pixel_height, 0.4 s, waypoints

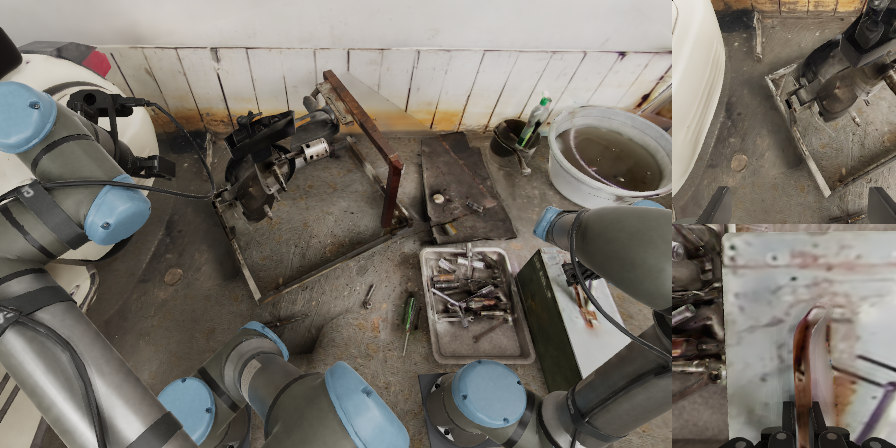R 646 961 452, 0 100 0, 100 0 0, 11. L -364 533 470, -5 86 51, 100 3 4, 88. Camera 1162, -1 83 56, 100 1 0

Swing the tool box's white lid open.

R581278225500500527489
